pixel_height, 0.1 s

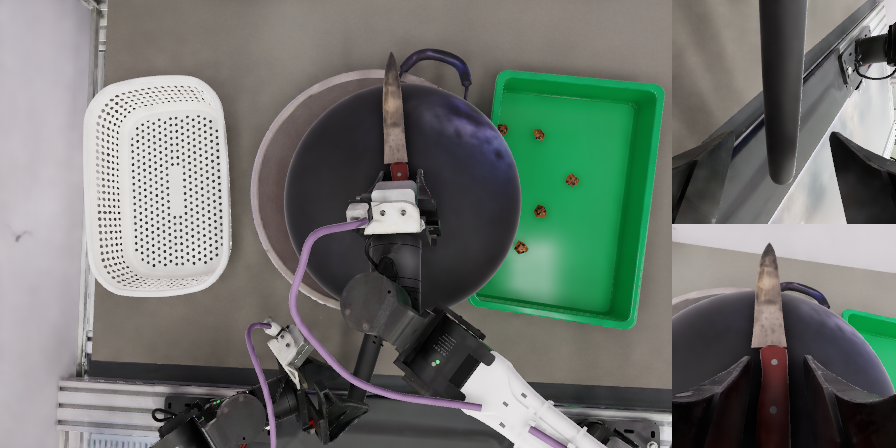R 5 630 86, 2 22 97, 99 -15 1, 43. L -78 766 -216, 84 47 28, 55 -74 -39, 80. Camera 857, -12 99 4, 99 12 0

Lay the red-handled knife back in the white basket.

R423200279494499503509 L314407103496509508506
